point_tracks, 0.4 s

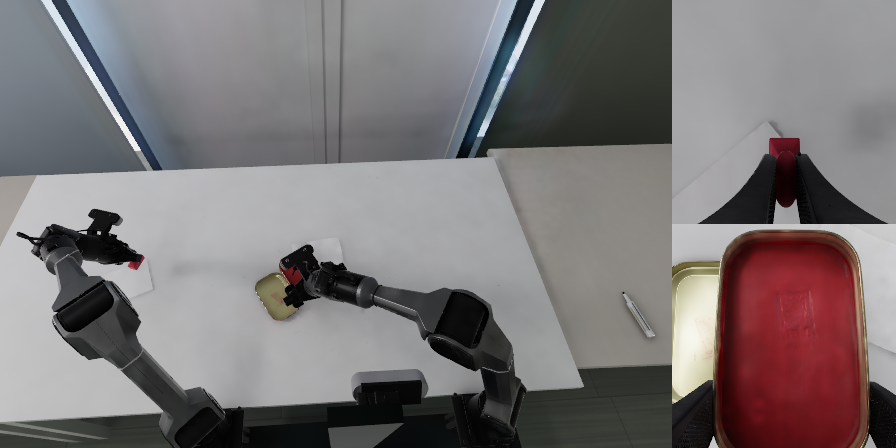R -66 151 940, -25 18 95, 83 -47 30, 81. L -538 77 972, 13 18 98, 97 20 -16, 11. Camera 949, 0 -56 -83
0: (319.3, 282.9, 0.825)
1: (292.0, 294.9, 0.924)
2: (326.4, 274.0, 0.955)
10: (93.3, 248.4, 0.855)
11: (133.7, 254.9, 0.970)
12: (123.2, 252.3, 0.975)

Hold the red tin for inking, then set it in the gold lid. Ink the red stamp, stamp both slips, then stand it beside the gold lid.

0: (308.1, 287.8, 0.821)
1: (283.7, 299.3, 0.919)
2: (313.5, 281.8, 0.948)
10: (84.7, 254.5, 0.852)
11: (124.3, 259.7, 0.967)
12: (117.6, 258.0, 0.970)
